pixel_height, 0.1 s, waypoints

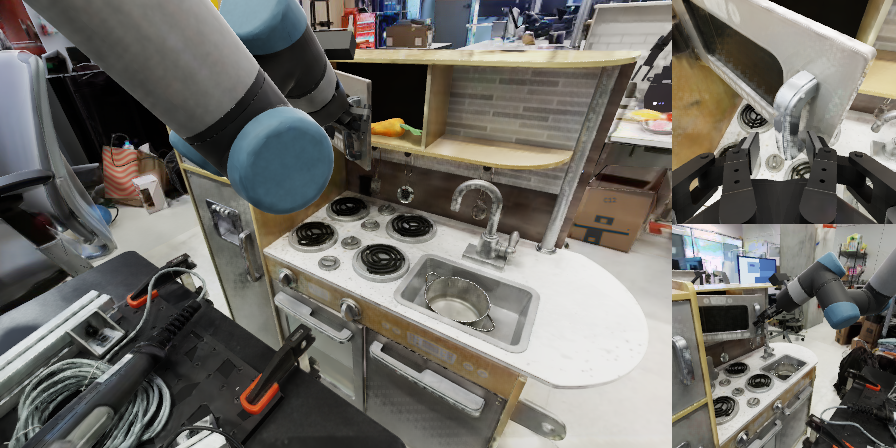R 3 182 579, 27 64 72, 94 -1 -35, 42. Camera 571, -3 54 84, 100 5 0

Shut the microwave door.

R357131388500496501499
